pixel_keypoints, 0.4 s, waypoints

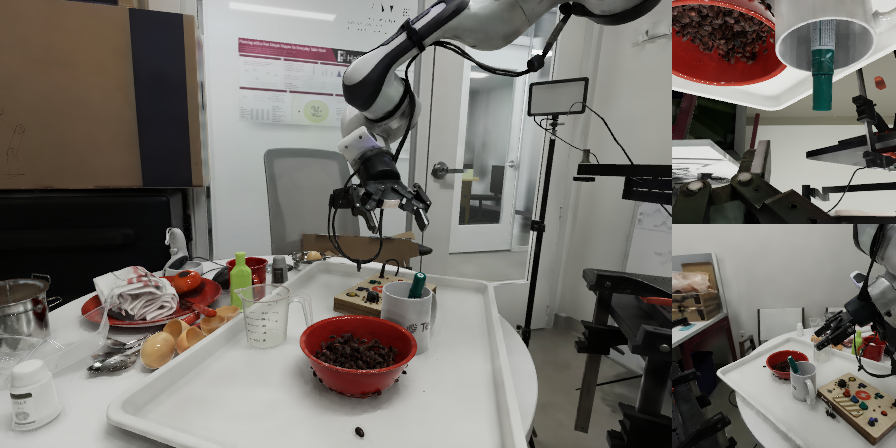R 111 10 611, 20 75 -63, 97 -4 25, 83. Camera 315, 2 -98 -18

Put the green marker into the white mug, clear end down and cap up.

R548427491537497484596495485
